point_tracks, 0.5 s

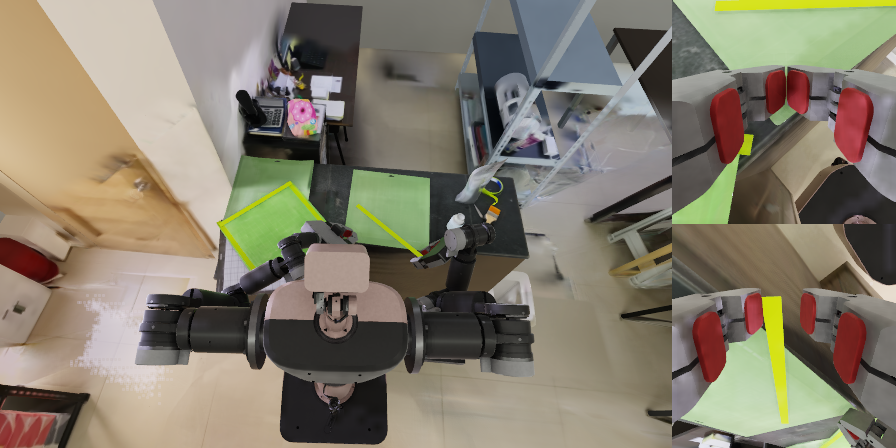R 321 133 1366, -22 26 94, -75 57 -33, 40. L 63 42 1402, 49 -3 87, 66 66 -35, 11. Camera 1250, 1 -50 -87
0: (434.2, 252.8, 1.253)
1: (424.4, 253.9, 1.376)
2: (414.0, 263.3, 1.356)
10: (337.1, 236.6, 1.297)
11: (354.5, 237.3, 1.397)
12: (349.2, 232.1, 1.407)

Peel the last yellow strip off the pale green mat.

0: (433.9, 253.3, 1.251)
1: (424.1, 254.5, 1.374)
2: (413.8, 263.7, 1.354)
10: (337.1, 236.5, 1.297)
11: (354.5, 237.2, 1.397)
12: (349.3, 232.0, 1.407)
